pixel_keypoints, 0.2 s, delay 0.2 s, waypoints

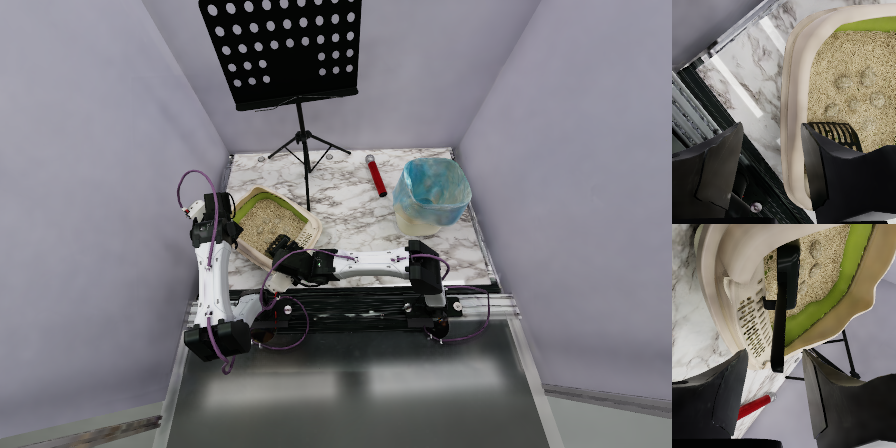R -144 97 851, -52 -3 85, -62 -68 -40, 54. L -367 54 827, -53 7 85, 54 -74 40, 57. Camera 961, -2 -47 -88

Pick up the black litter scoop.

R469547542463552538446529535 L396523499399509502380540497
